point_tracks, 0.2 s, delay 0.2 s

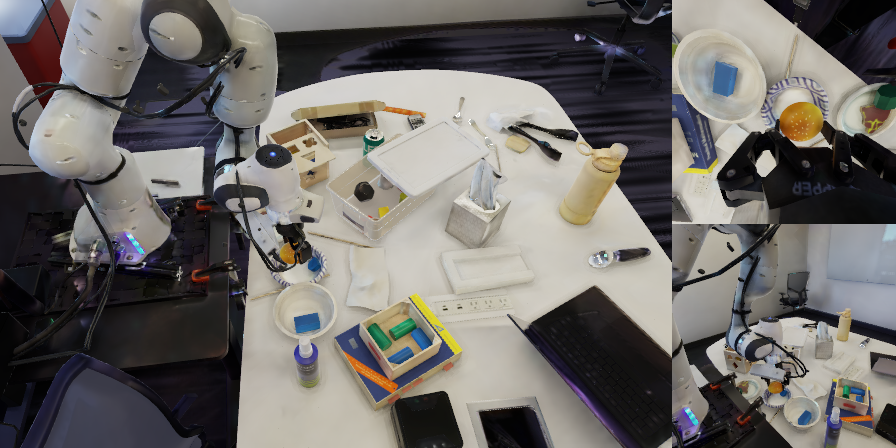R -103 70 1222, 5 61 79, -56 -64 53, 70. Camera 1087, 0 -63 -78
0: (289.4, 222.6, 1.128)
1: (304.8, 263.8, 1.198)
2: (286.6, 240.0, 1.246)

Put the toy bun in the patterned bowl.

0: (291.3, 234.2, 1.163)
1: (301.9, 268.6, 1.244)
2: (292.1, 255.5, 1.271)
